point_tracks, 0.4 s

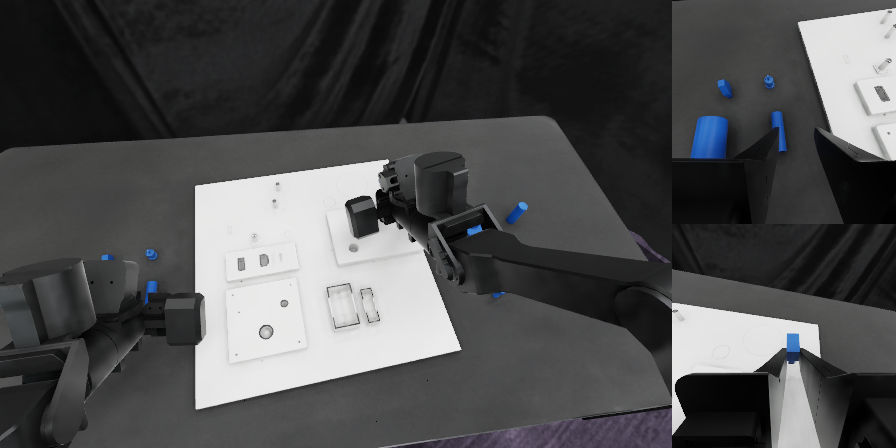R 89 -63 599, -28 -44 85, 94 -31 14, 9. L -265 105 491, -10 -19 98, 99 0 10, 32. Camera 537, 4 -53 -85
0: (420.9, 217.3, 0.496)
1: (379.6, 190.2, 0.597)
2: (394.9, 185.3, 0.601)
10: (102.0, 342.4, 0.374)
11: (168.4, 297.5, 0.494)
12: (130.1, 298.1, 0.489)

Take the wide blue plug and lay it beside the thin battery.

0: (420.1, 217.8, 0.493)
1: (380.1, 190.1, 0.594)
2: (392.0, 186.1, 0.597)
10: (101.9, 342.3, 0.374)
11: (168.3, 297.5, 0.494)
12: (130.0, 298.1, 0.489)
